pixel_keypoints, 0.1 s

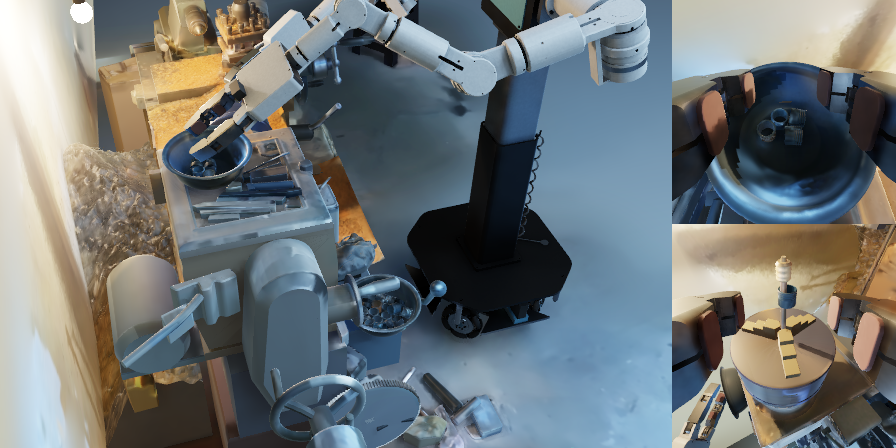R -270 -364 2268, -67 72 -19, 45 60 67, 101. L -314 -184 1783, -77 58 26, -25 -65 72, 79. Base. Head 0 35. Camera 2258, 0 -74 -67

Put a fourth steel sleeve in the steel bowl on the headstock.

R434266500395288501415329499 L400326499358358498363394500 B500500500 E500501
